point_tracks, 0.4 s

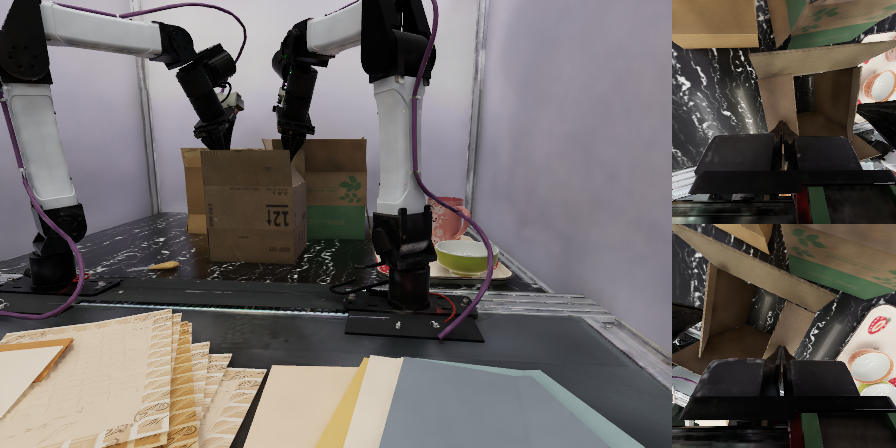R -110 -147 843, -27 74 61, 95 9 31, 0. L -251 -150 856, 29 73 62, 95 -14 -27, 0. Camera 250, 0 -98 -20
0: (298.5, 110.0, 0.770)
1: (283.1, 158.6, 0.840)
2: (291.8, 159.9, 0.846)
10: (200.1, 110.8, 0.782)
11: (230.6, 157.9, 0.854)
12: (223.0, 159.6, 0.859)

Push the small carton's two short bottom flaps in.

0: (287.3, 127.1, 0.783)
1: (272.6, 174.0, 0.851)
2: (281.3, 175.1, 0.858)
10: (214.7, 126.1, 0.791)
11: (242.8, 172.7, 0.859)
12: (235.2, 174.2, 0.864)
